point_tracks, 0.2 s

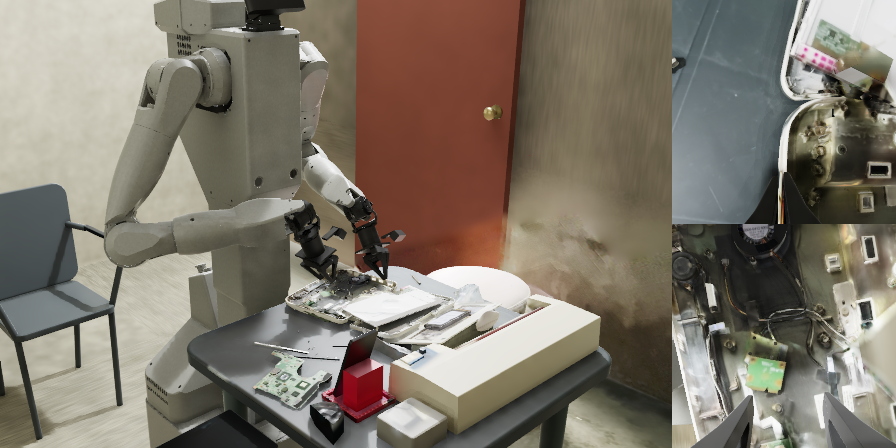R -27 145 2009, 32 79 52, 67 20 -72, 42. L 137 149 2108, 35 92 -20, -54 2 -84, 3. Camera 894, 0 -94 -34
0: (311.3, 242.8, 1.947)
1: (318.8, 274.4, 2.031)
2: (333.8, 280.1, 1.987)
10: (368.9, 237.4, 2.132)
11: (381.9, 276.3, 2.098)
12: (385.9, 275.7, 2.118)

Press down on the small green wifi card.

0: (307.8, 243.4, 1.960)
1: (319.0, 272.8, 2.047)
2: (330.6, 280.8, 1.996)
10: (368.9, 237.4, 2.132)
11: (382.1, 276.3, 2.099)
12: (385.5, 275.7, 2.116)
